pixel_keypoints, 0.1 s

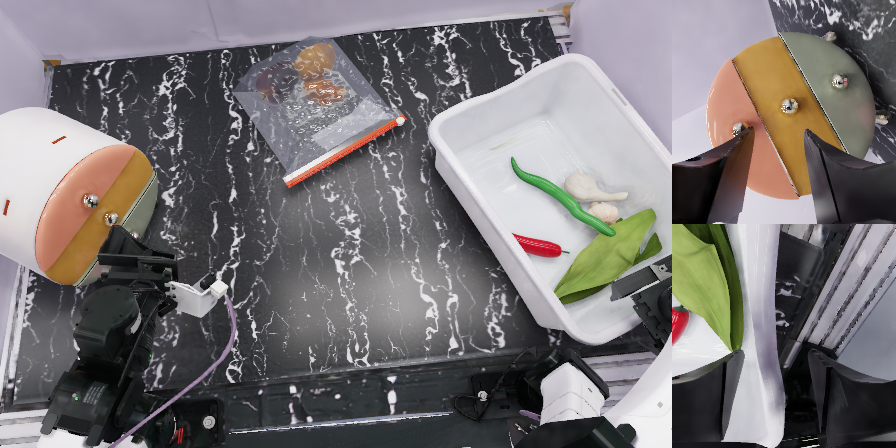R 455 138 702, 32 18 93, 44 84 -32, 64. L -315 33 695, -11 -72 69, -21 69 69, 51. Camera 825, -1 -35 -94

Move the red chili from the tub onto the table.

R826637500781597501819677499 L273636505292562508288511507
